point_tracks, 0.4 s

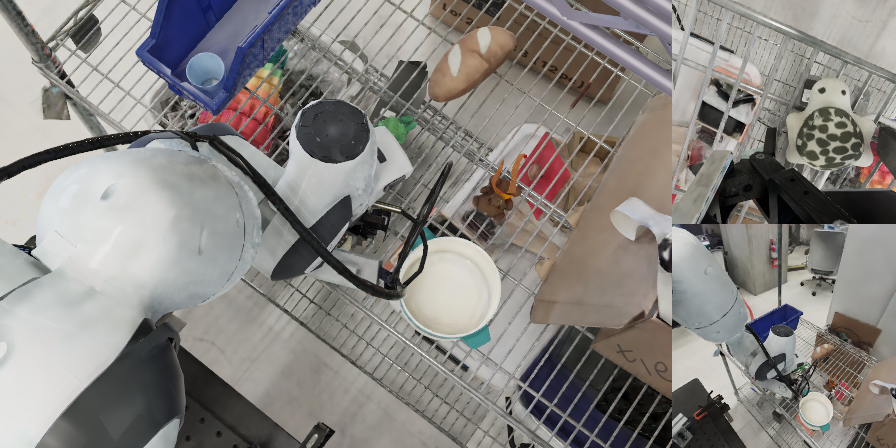R -5 9 1113, 0 28 96, -97 -23 6, 74. Camera 1075, 0 -28 -96
0: (332.2, 203.2, 0.998)
1: (367.1, 239.0, 1.110)
2: (297.3, 222.5, 1.116)

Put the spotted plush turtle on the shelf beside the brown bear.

0: (331.7, 203.3, 0.995)
1: (350.6, 235.4, 1.108)
2: (312.9, 226.5, 1.111)
